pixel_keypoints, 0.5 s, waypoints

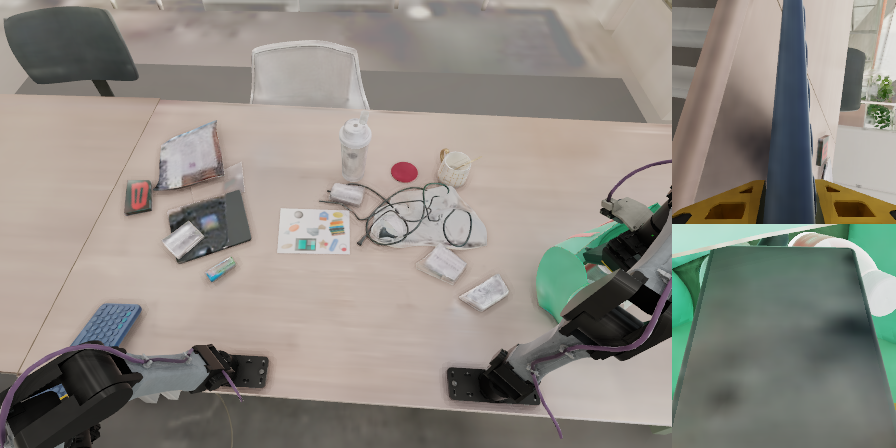R 607 64 733, 23 48 85, 89 -45 1, 82. L -558 372 748, -60 -44 67, -17 -74 -64, 16. Camera 912, 0 -53 -85

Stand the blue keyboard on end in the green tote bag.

R818512531770570517800548526 L228837454216756457224761446
